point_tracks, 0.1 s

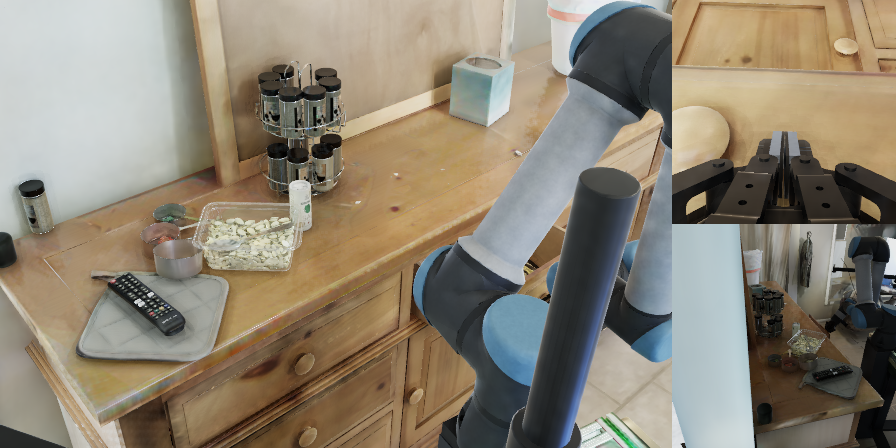R 401 174 1453, -40 39 83, -76 36 -53, 1. Camera 1083, 0 -82 -57
0: (575.2, 292.1, 1.353)
1: (538.4, 308.1, 1.459)
2: (531.9, 312.6, 1.448)

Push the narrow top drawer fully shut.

0: (555.4, 280.8, 1.381)
1: (520.2, 297.3, 1.486)
2: (514.0, 301.3, 1.475)
